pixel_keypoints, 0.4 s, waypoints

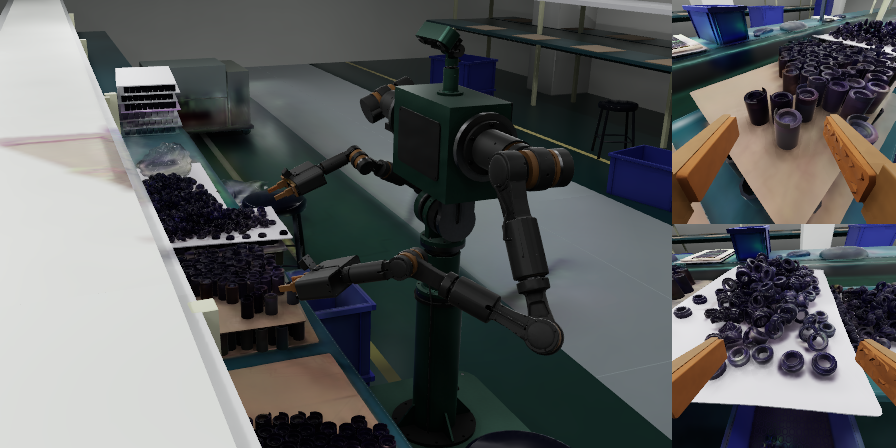R -186 -94 2344, -87 45 -18, -34 -30 89, 72. L -101 133 1712, -83 16 53, 47 -31 83, 46. Camera 802, 0 -94 -34

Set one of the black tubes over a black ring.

R474428500444460500436448500 L495579501460581503443596503
